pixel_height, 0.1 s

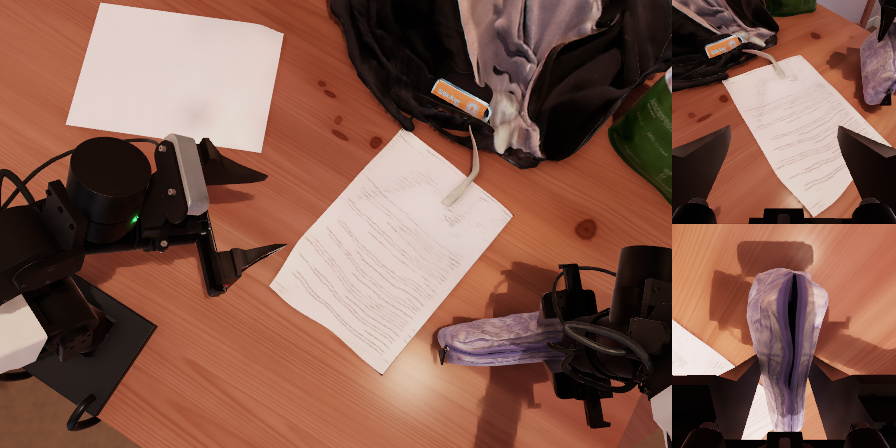R 254 662 10, -11 99 4, 8 5 -100, 41. L -78 577 149, 82 53 20, 29 -8 -95, 83. Camera 753, 0 97 23, 100 0 0

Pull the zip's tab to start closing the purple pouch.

R561336091500517500459 L298216167500493497487
